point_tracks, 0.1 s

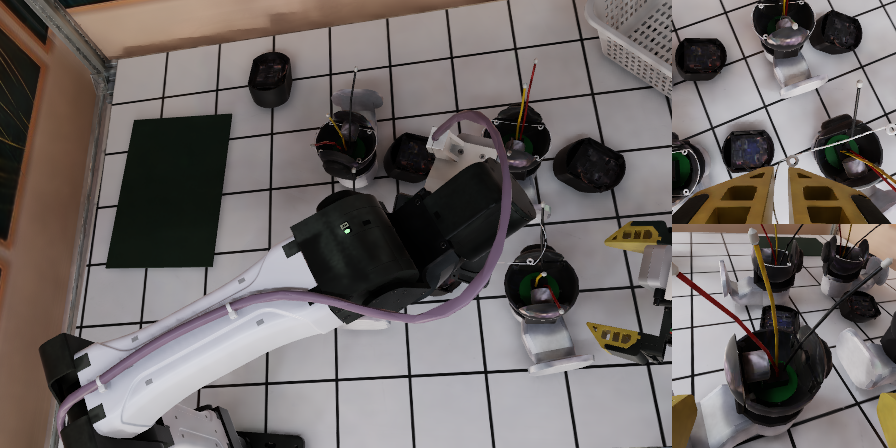R 303 68 719, -81 -14 57, 29 -94 18, 91. L 132 -1 670, 41 -18 89, 90 27 -35, 4. Camera 877, -20 -37 -91
0: (731.1, 307.9, 0.650)
1: (596.0, 333.4, 0.709)
2: (617.1, 238.2, 0.730)
10: (430.5, 248.3, 0.563)
11: (473.7, 226.6, 0.666)
12: (451.4, 220.4, 0.674)

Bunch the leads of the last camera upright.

0: (735.3, 299.4, 0.651)
1: (598.0, 322.2, 0.702)
2: (621.3, 226.2, 0.722)
10: (452.3, 255.2, 0.560)
11: (485.7, 229.9, 0.666)
12: (466.9, 224.9, 0.672)
